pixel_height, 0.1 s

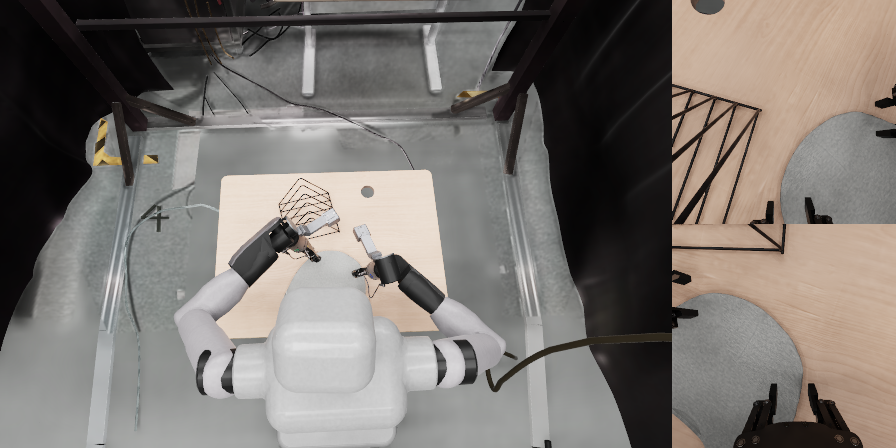R 98 1337 320, -21 96 18, 93 14 33, 35. L -62 1335 381, 30 95 5, 52 -12 -85, 35. Camera 1379, 1 94 34, 100 -1 0

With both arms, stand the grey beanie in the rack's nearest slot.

R362271034500500500499 L315253036500500500499
